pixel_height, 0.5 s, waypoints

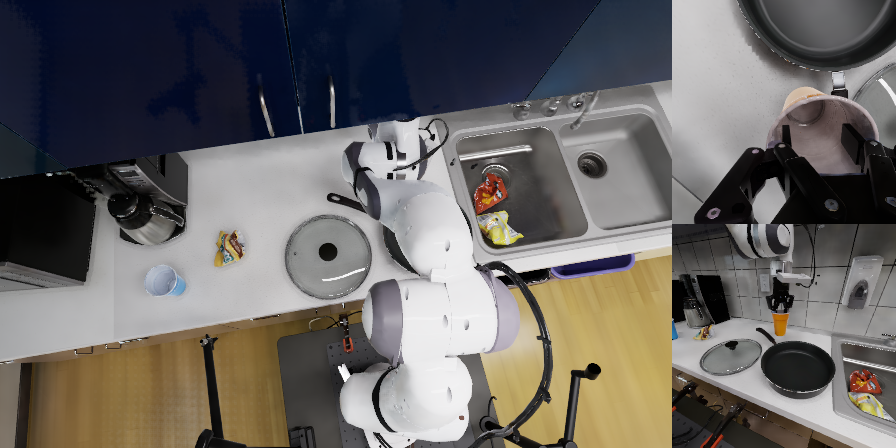R 136 1043 466, -1 100 -3, -41 -3 -91, 53. Camera 1221, 0 95 31, 100 0 0

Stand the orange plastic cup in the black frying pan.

R405195188503502500534
